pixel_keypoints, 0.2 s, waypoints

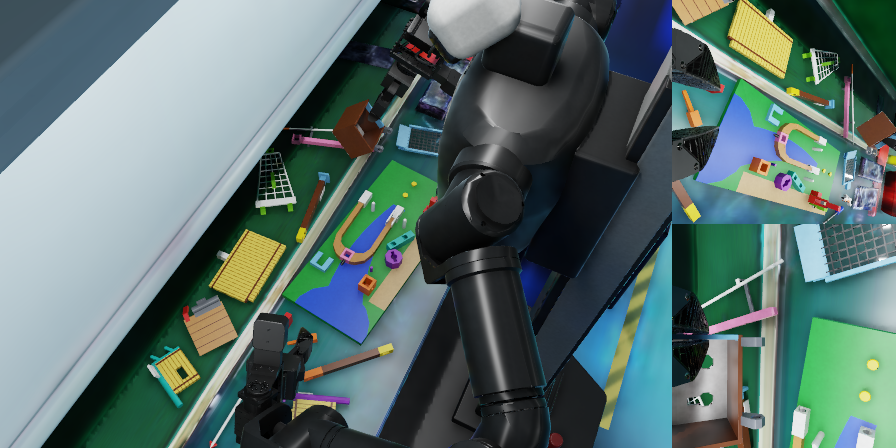R 84 -246 1513, -38 51 77, -35 69 -63, 4. L -80 189 1171, 14 -35 93, 99 14 -9, 30. Camera 1265, 0 -56 -83

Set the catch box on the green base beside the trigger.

R569291494550346492548353494 L441714500468662500443657500
